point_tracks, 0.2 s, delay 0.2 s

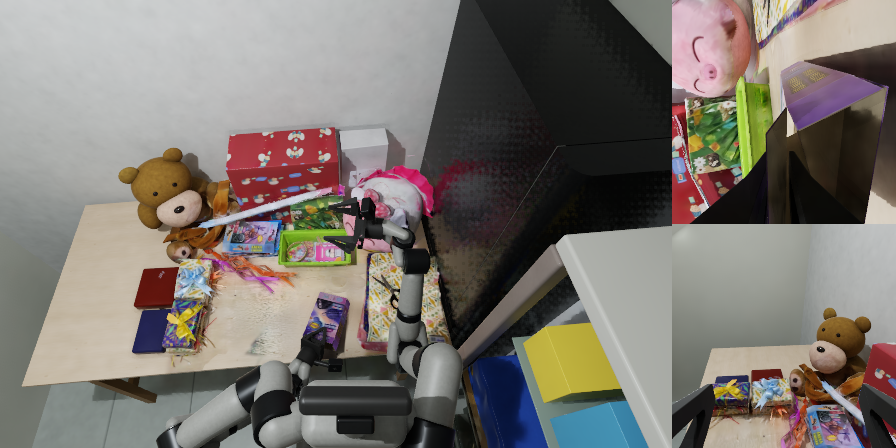R -14 -3 981, -99 -12 4, 13 -86 49, 89. L -42 349 1232, 43 -52 73, -8 79 61, 11. Camera 1296, -3 -55 -83
0: (376.8, 228.4, 0.975)
1: (327.6, 241.4, 0.954)
2: (333.3, 205.0, 1.008)
10: (304.9, 360.7, 1.144)
11: (322.8, 334.5, 1.241)
12: (323.4, 328.6, 1.222)

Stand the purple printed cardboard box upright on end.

0: (376.7, 228.4, 0.976)
1: (327.5, 241.4, 0.954)
2: (333.2, 205.1, 1.008)
10: (304.6, 360.2, 1.142)
11: (322.7, 332.9, 1.236)
12: (323.1, 329.1, 1.224)
